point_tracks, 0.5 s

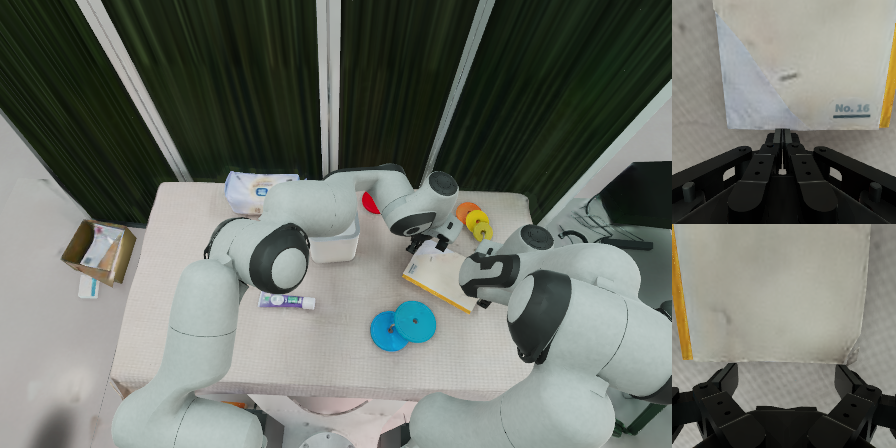R 423 185 1183, -1 48 88, 55 -73 41, 85. L 231 64 1238, -3 47 88, -54 73 -41, 1. Camera 1163, 1 -48 -88
0: (502.8, 274.0, 1.078)
1: (479.9, 305.5, 1.162)
2: (495.3, 275.8, 1.204)
10: (423.9, 226.7, 1.132)
11: (413.6, 248.8, 1.233)
12: (416.9, 243.3, 1.242)

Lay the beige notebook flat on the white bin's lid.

0: (496.6, 267.4, 1.068)
1: (474.1, 299.9, 1.151)
2: (488.8, 269.7, 1.195)
10: (419.6, 223.0, 1.117)
11: (410.0, 245.9, 1.217)
12: (413.2, 240.6, 1.226)
